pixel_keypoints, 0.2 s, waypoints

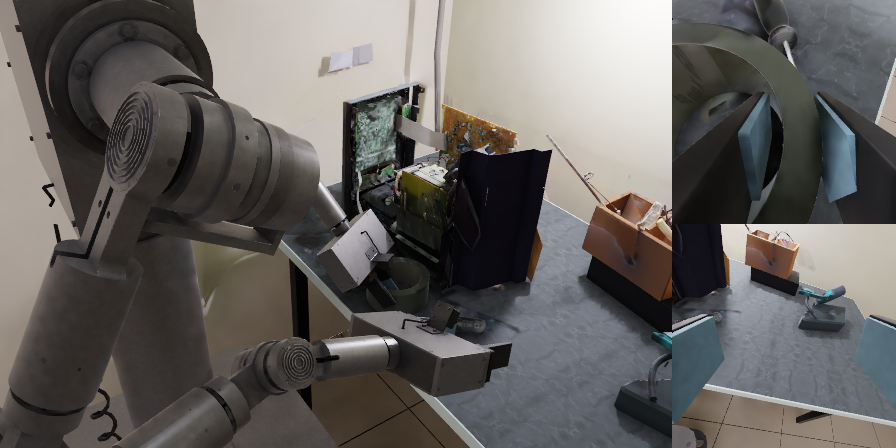R 178 153 780, 78 4 62, 60 19 -78, 82. L 100 133 1124, 58 80 13, -49 47 -73, 23. Camera 768, 0 -84 -55

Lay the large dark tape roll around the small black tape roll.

L517523495550604502556595489
